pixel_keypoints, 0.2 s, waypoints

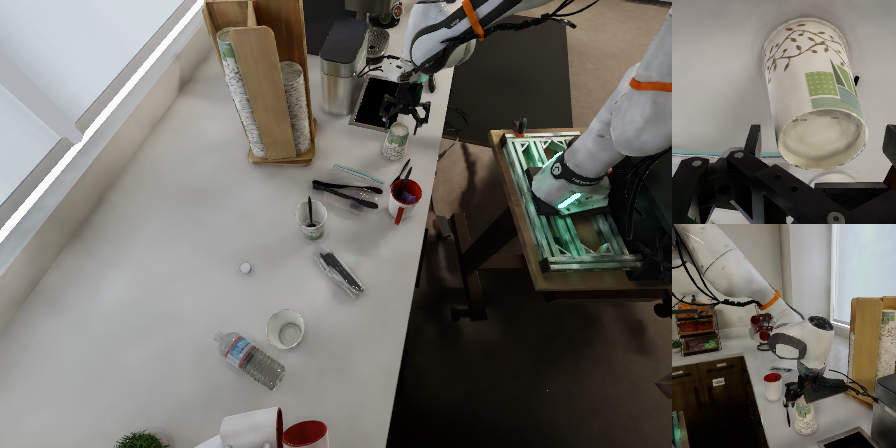R 204 -295 994, -7 71 70, 97 22 -13, 88. Camera 857, 0 -45 -89

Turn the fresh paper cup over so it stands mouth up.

R574290502546346482583356482
